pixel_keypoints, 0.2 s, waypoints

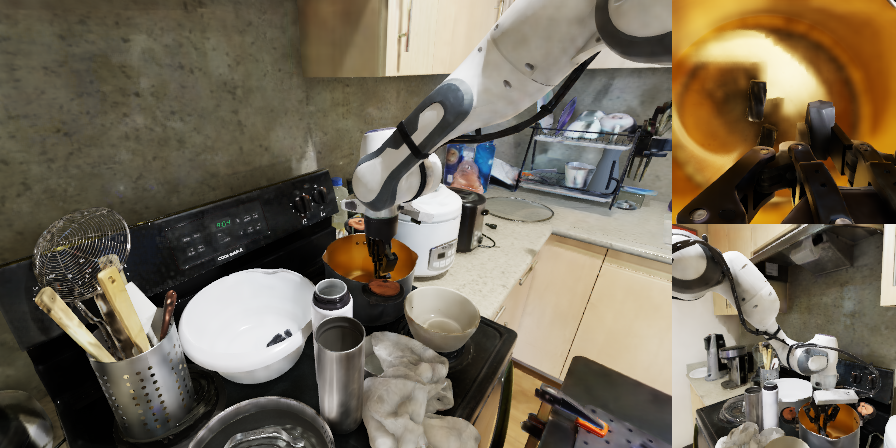R 107 125 800, 4 90 44, 28 41 -87, 15. Camera 542, -2 -91 -42

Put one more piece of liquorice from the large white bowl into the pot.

R541525523539585512541592529
